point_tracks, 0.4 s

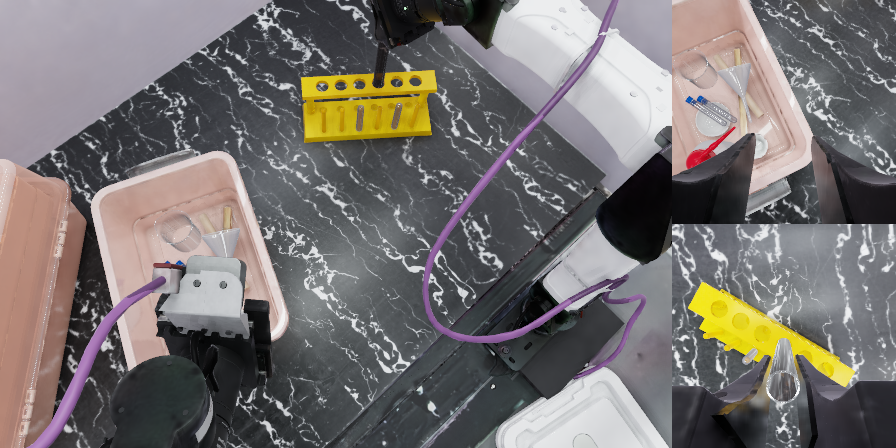R 70 -284 671, -40 -35 85, 83 -53 17, 18. L -106 90 502, 6 -66 75, 100 6 -2, 44. Camera 776, 1 -30 -95
0: (431.9, 25.8, 0.569)
1: (373.6, 33.0, 0.668)
2: (394.9, 20.9, 0.674)
10: (209.1, 414.6, 0.412)
11: (267.5, 308.9, 0.501)
12: (208.6, 305.0, 0.503)

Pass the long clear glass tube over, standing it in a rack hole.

0: (430.6, 38.8, 0.587)
1: (379.1, 40.7, 0.687)
2: (390.1, 34.4, 0.690)
10: (209.1, 414.6, 0.412)
11: (267.7, 309.0, 0.501)
12: (208.5, 305.0, 0.503)
